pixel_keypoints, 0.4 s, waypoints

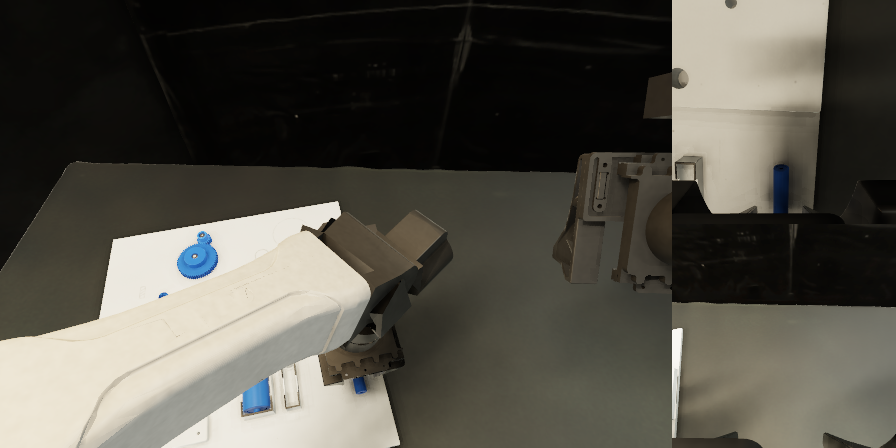R 249 29 369, 6 -18 98, 100 1 -6, 73. L 28 185 484, -3 43 90, 98 -19 12, 39. Camera 539, -3 -60 -80

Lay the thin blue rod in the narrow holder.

R868620500713545500816548501 L529707538542714530500729532
